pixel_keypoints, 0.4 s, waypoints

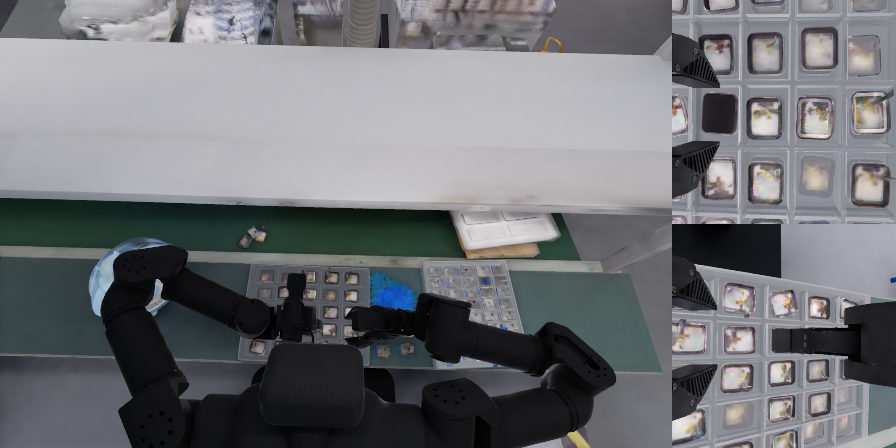R 41 298 1033, -54 33 77, 2 -91 41, 52. L -93 307 1070, -1 41 91, 100 4 -1, 52. Camera 1157, 1 -41 -91

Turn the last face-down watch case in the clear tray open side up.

R559575558521604516521564520 L466645501480656501459654501
